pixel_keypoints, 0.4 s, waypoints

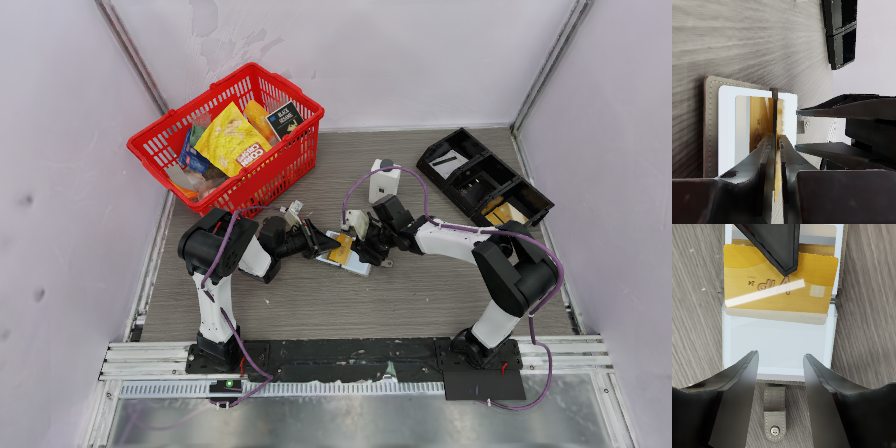R 78 77 1014, -61 22 77, 28 -84 46, 40. L -4 53 1033, 84 -27 47, 35 -39 -85, 4. Camera 952, -3 -50 -86

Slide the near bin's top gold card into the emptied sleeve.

R559532501526557503531533500 L460551502498529508496531501
